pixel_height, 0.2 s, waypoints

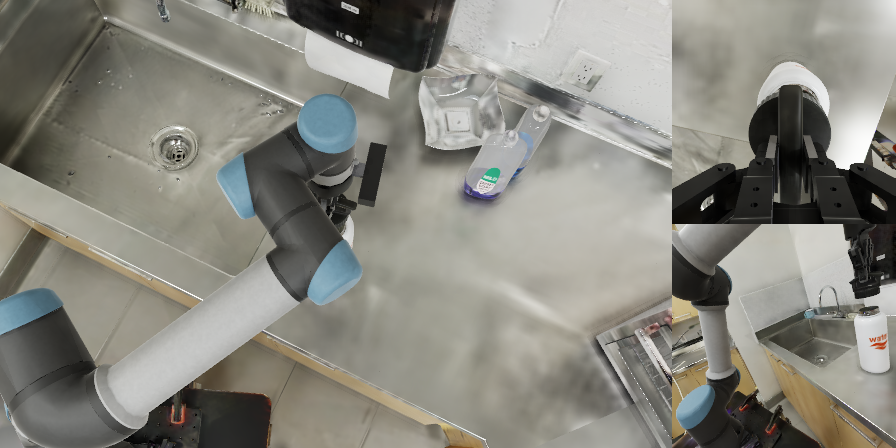R -7 1045 377, 0 100 0, -22 0 -98, 14. Camera 1628, 0 95 30, 100 0 0

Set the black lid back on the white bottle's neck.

R330204572500500500486
